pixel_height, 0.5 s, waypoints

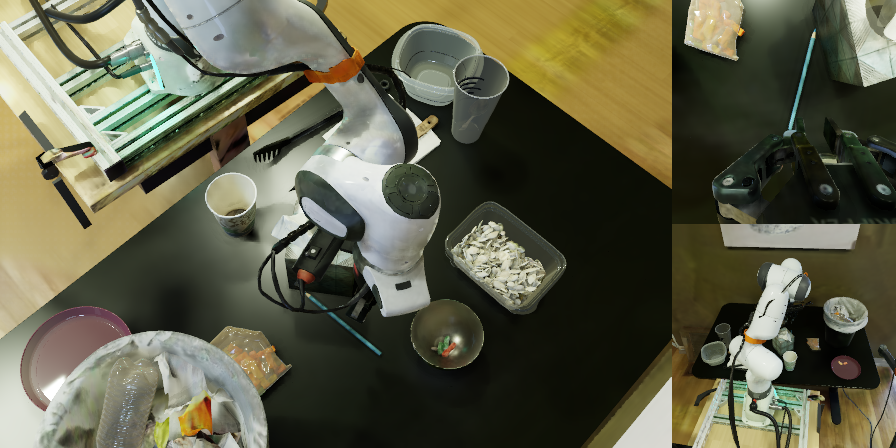R 47 1038 403, -11 99 0, 48 6 88, 27. Camera 1168, 0 89 46, 100 0 0

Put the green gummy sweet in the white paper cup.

R434326094499467503501
